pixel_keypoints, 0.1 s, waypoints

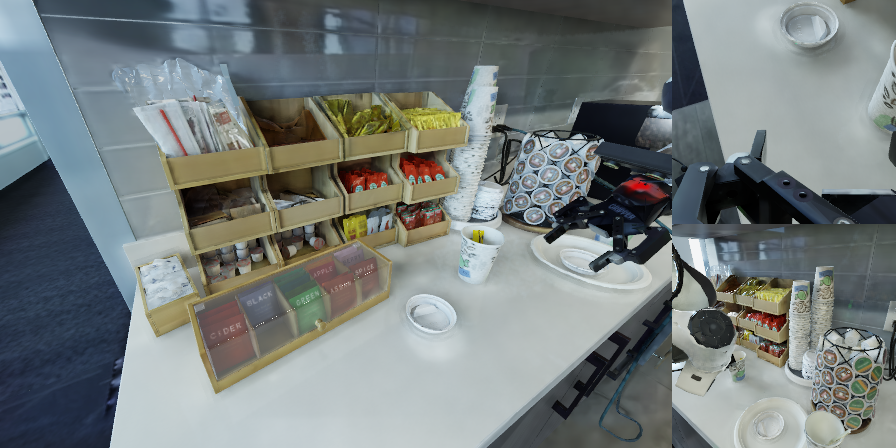R 418 55 488, -69 68 24, -14 -45 88, 88. Camera 418, -2 -88 -47

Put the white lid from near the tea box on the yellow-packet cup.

R771528470720612480681553483
